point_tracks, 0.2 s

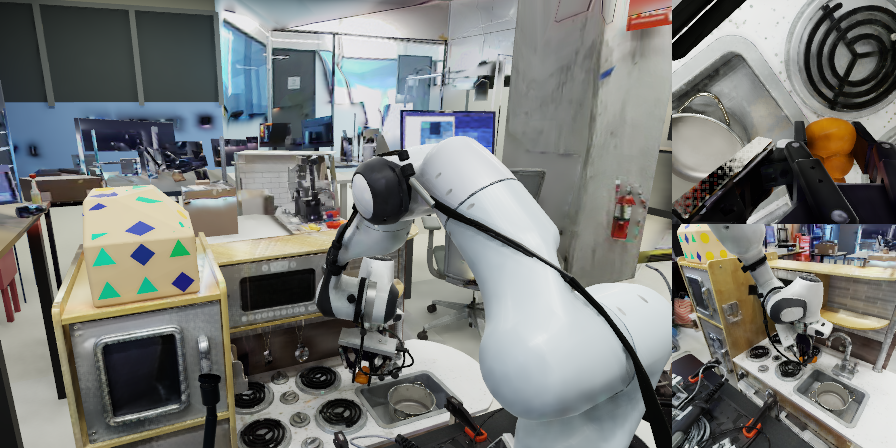R 67 405 1180, -11 95 29, -97 -16 18, 38. Camera 787, 0 -96 -26
0: (367.5, 339.1, 1.145)
1: (372.6, 382.2, 1.174)
2: (350.8, 377.1, 1.185)

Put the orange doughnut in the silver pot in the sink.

0: (394.6, 334.8, 1.162)
1: (394.0, 375.7, 1.195)
2: (386.5, 375.6, 1.193)
